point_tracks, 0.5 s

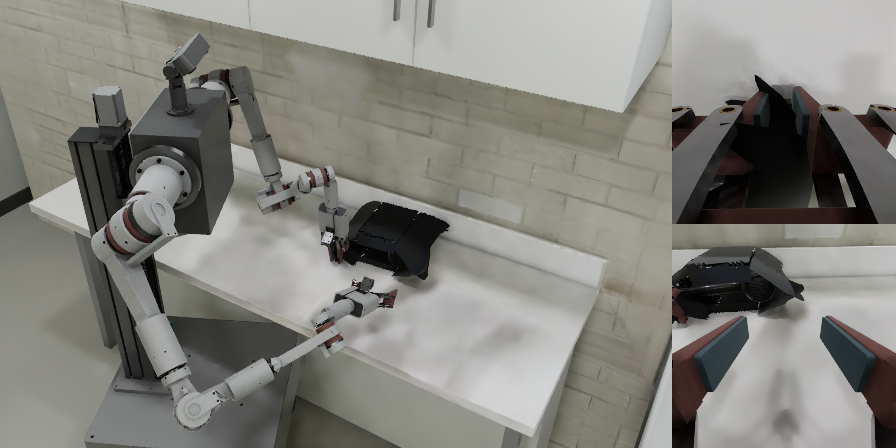R 126 172 1836, 51 -14 85, 84 32 -45, 63. L 1 101 2087, 6 75 66, -89 -26 37, 19. Camera 1290, 0 -83 -56
0: (361.8, 298.9, 1.734)
1: (369.9, 282.7, 1.855)
2: (396.9, 293.9, 1.817)
10: (333.9, 227.8, 2.008)
11: (330.6, 255.6, 2.094)
12: (342.0, 259.1, 2.080)

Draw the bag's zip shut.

0: (361.8, 298.9, 1.734)
1: (369.8, 282.7, 1.855)
2: (397.1, 294.0, 1.817)
10: (332.5, 227.3, 2.010)
11: (331.7, 256.0, 2.092)
12: (337.6, 257.8, 2.085)
